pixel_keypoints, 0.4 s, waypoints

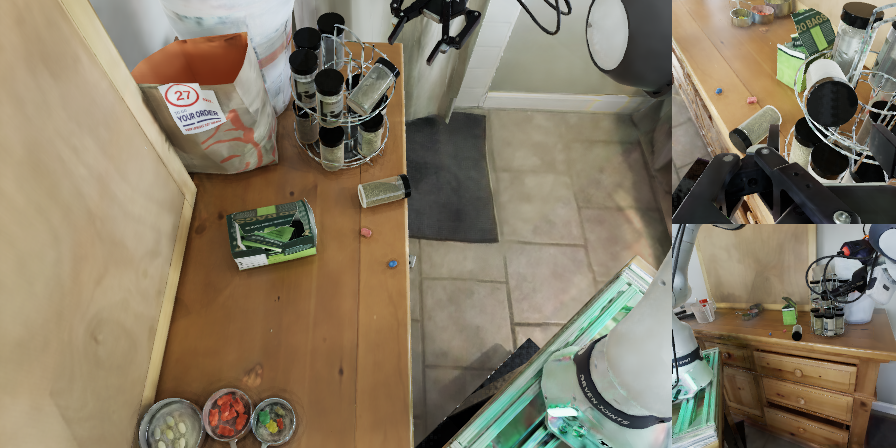R 122 -284 811, -54 84 9, -82 -54 19, 69. Camera 794, 0 -46 -89

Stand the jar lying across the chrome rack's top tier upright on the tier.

R614146505587249490548211501
